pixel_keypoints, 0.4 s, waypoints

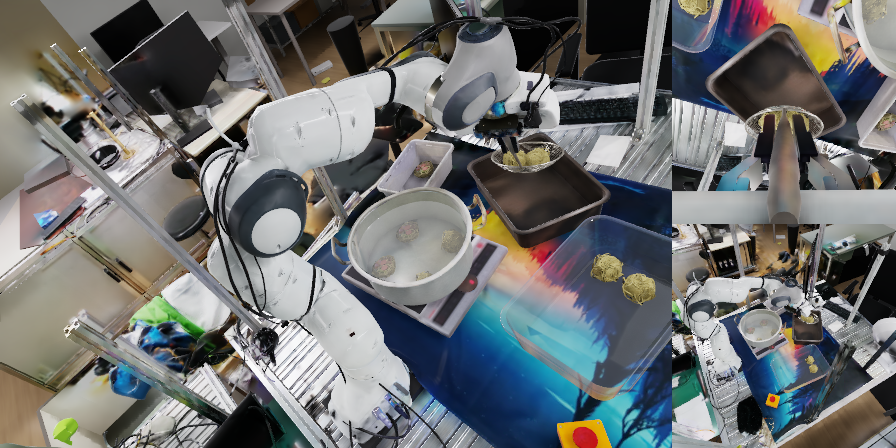R 383 -169 917, 45 44 78, -85 -5 53, 12. Camera 1006, -38 -65 -66

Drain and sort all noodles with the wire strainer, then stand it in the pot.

R666333499679385503668386496
